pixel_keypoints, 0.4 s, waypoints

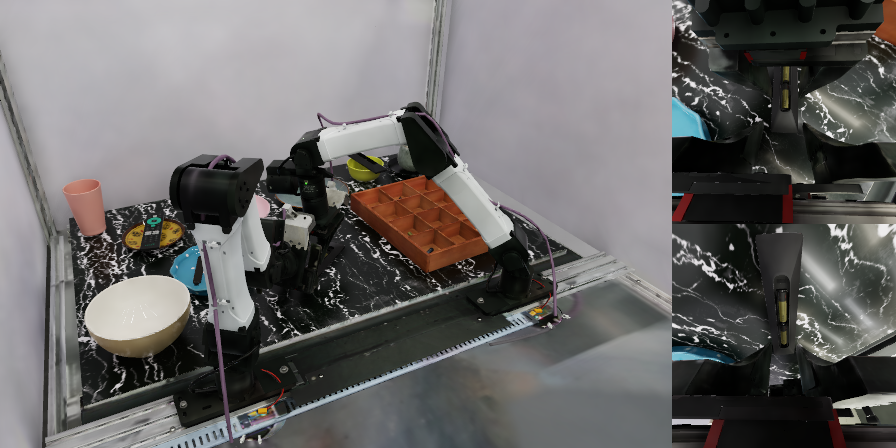R -50 68 1181, 10 81 57, 89 18 -41, 38. L -75 117 1154, 39 0 92, 90 21 -38, 61. Camera 705, 0 -86 -51

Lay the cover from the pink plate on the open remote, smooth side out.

R492442494467496491493515502 L440587500484586499450570501
